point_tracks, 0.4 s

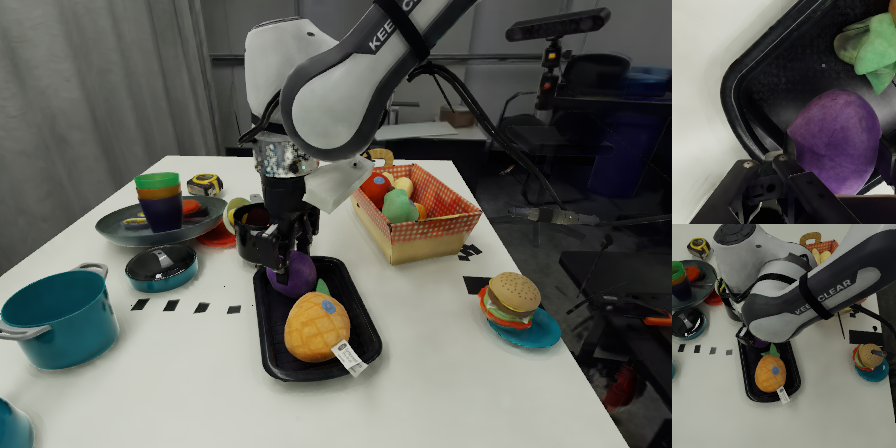R -66 71 602, 0 88 48, -44 43 -78, 58. Camera 399, 0 -88 -48
0: (289.3, 199.9, 0.544)
1: (306.4, 256.5, 0.633)
2: (280.2, 282.3, 0.572)

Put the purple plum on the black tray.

0: (289.3, 200.4, 0.544)
1: (309.9, 253.7, 0.640)
2: (276.2, 287.1, 0.562)
